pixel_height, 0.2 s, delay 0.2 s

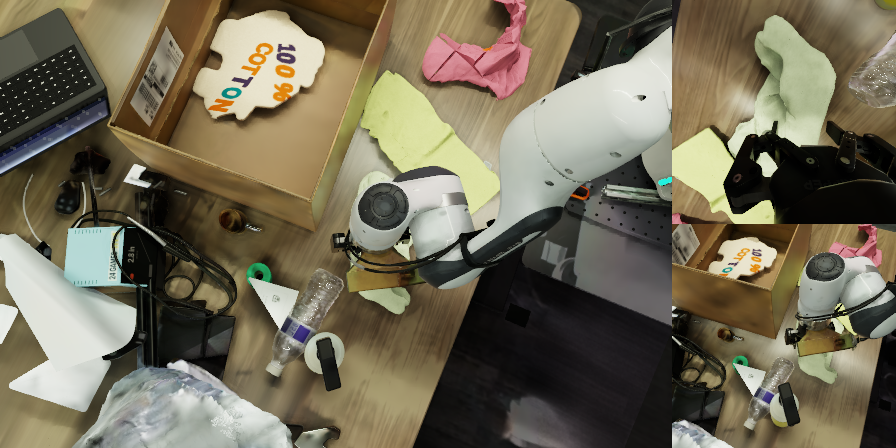R 74 1131 185, 0 100 0, -99 0 -12, 85. Camera 1153, 1 98 20, 100 -1 0

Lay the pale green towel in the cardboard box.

R368245023501500500438
